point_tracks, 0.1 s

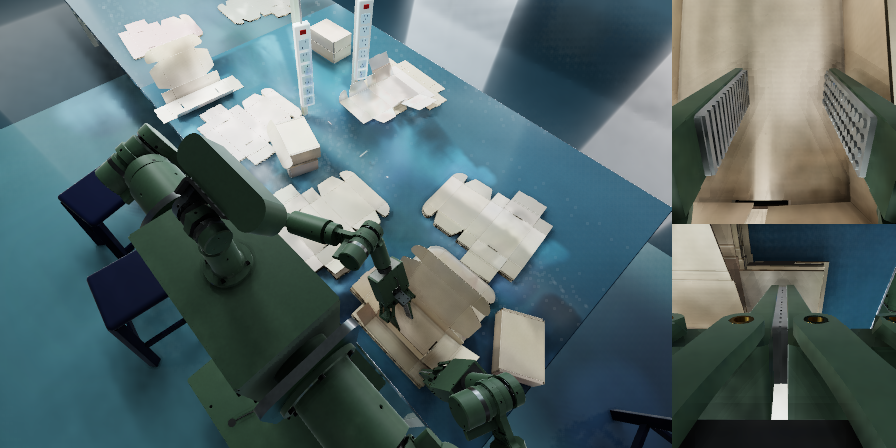R 240 405 920, -19 33 93, -74 58 -35, 0. L 195 281 1001, 32 77 55, -75 56 -34, 46. Camera 1033, 0 -52 -85
0: (447.2, 378.8, 0.808)
1: (427.8, 372.1, 0.923)
2: (423.0, 377.6, 0.916)
10: (393.1, 293.2, 0.936)
11: (394.8, 327.8, 0.990)
12: (410.3, 313.0, 1.013)

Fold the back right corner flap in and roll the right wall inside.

0: (446.7, 379.1, 0.812)
1: (427.5, 372.6, 0.926)
2: (422.7, 378.0, 0.919)
10: (393.1, 293.2, 0.936)
11: (394.6, 328.1, 0.990)
12: (410.6, 312.7, 1.013)
